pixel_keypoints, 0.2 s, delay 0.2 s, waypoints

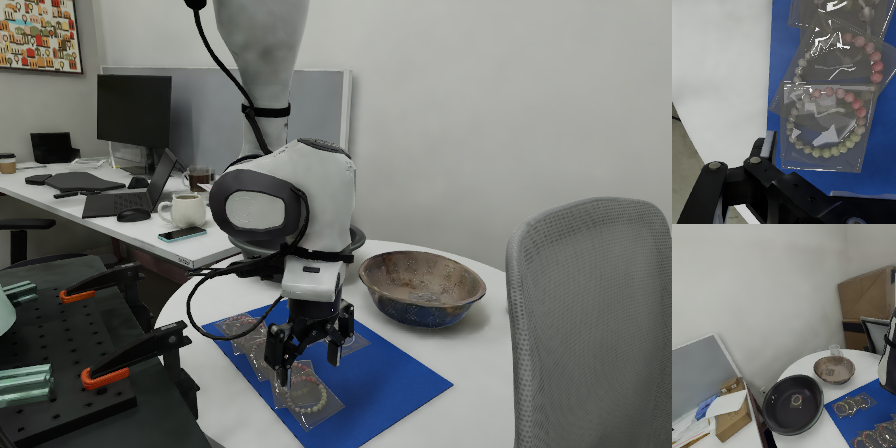R -39 226 607, -7 95 30, 76 -15 63, 87. Camera 447, 5 -95 -30

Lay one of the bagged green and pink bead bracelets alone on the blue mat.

R476617489440747488501704490
